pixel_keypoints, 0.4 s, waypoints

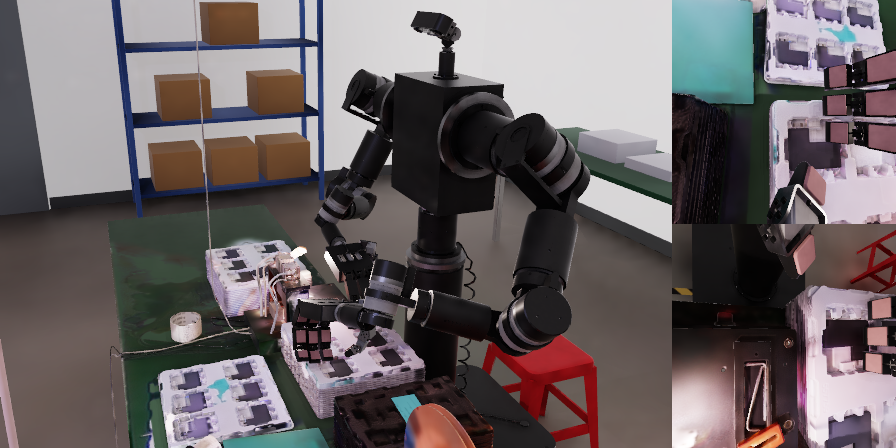R 93 226 1922, 87 50 -3, -42 70 -58, 94, tips -32 88 163, 24 181 202, 17 207 179, 14 230 152. L 3 315 1607, 49 42 77, 87 -30 -39, 54, tips -24 -98 158, -25 -153 166, -32 -174 142, -32 -191 113. Camera 985, 0 -94 -34

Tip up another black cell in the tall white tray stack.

R496586500538597499525637501t500500500i500500500m500500500r500500500 L476676501514692502489702501t500500500i500499500r500500500
